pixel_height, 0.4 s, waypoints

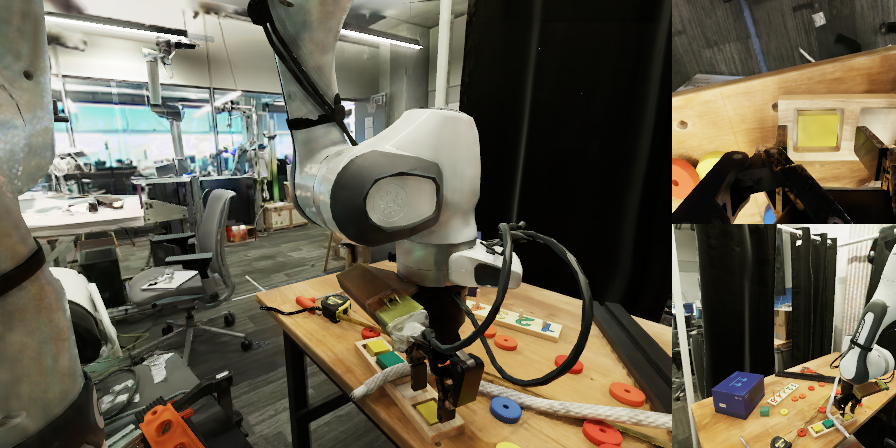R 112 305 365, 0 100 1, -36 -1 93, 50. Camera 338, 0 21 98, 100 2 0

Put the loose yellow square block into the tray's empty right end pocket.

R432339115500500500501
